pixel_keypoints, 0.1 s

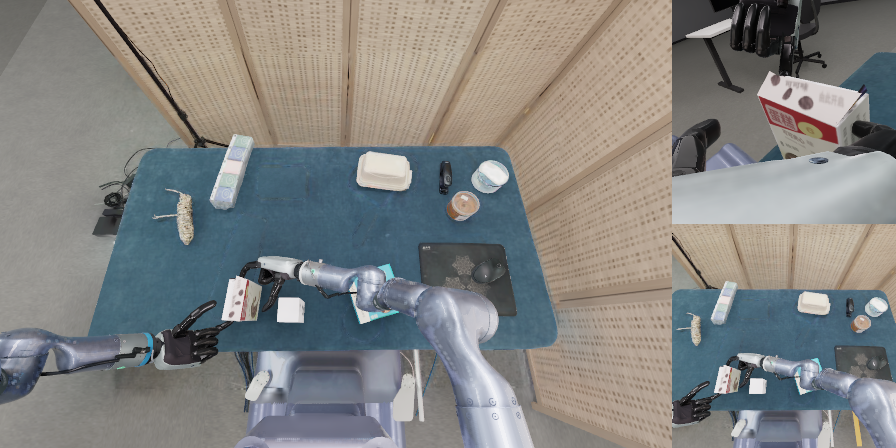R -208 175 677, -66 75 -6, -68 -56 48, 100, tips -1 71 139, -8 158 142, -18 87 88, -34 86 78, -50 86 70. L -264 211 621, 68 -60 43, 9 64 76, 94, tips -8 76 135, 1 155 141, 15 84 91, 30 86 77, 46 87 67. Camera 856, 0 -36 -93

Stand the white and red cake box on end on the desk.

R449552506431630502405583502 L340696507397645510375616502t500501500i500500500
